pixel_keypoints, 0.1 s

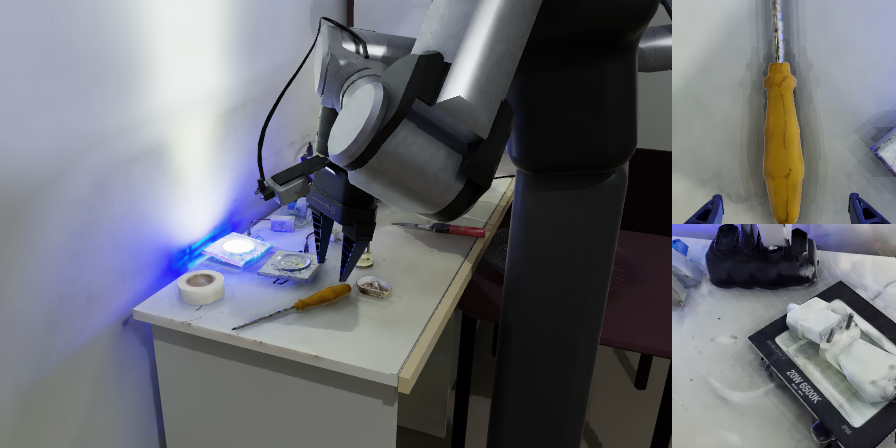R 133 -125 1208, -79 47 40, 24 -36 90, 103. L -6 57 881, -19 93 31, -51 -37 78, 57. Camera 444, 0 -92 -38

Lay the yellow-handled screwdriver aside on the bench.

L515440504485548498513581503
